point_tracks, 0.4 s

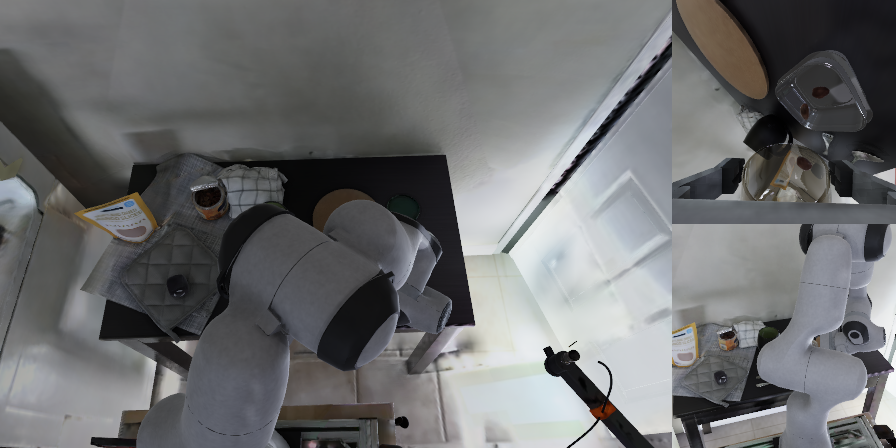R -1 110 1074, -74 -25 62, -24 97 9, 72. Camera 1105, 0 -46 -89
0: (377.2, 289.0, 0.999)
1: (340.5, 252.4, 1.069)
2: (330.8, 290.7, 1.078)

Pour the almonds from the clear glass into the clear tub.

0: (379.8, 291.2, 1.022)
1: (345.6, 254.2, 1.092)
2: (331.5, 286.0, 1.091)
